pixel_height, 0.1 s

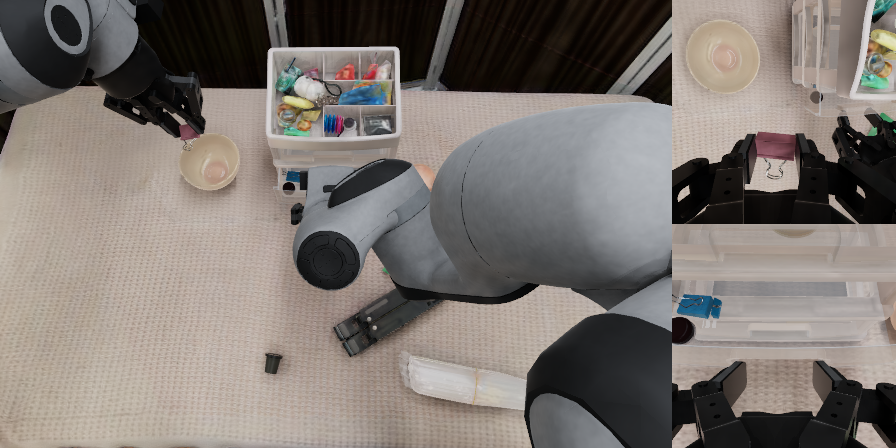R -12 754 331, 1 83 56, 100 -1 0, 54. L -223 560 375, 26 97 -1, 97 -26 -2, 30. Camera 839, -1 93 37, 100 1 0

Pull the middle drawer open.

R336219088499500501501 L183124280500500500484
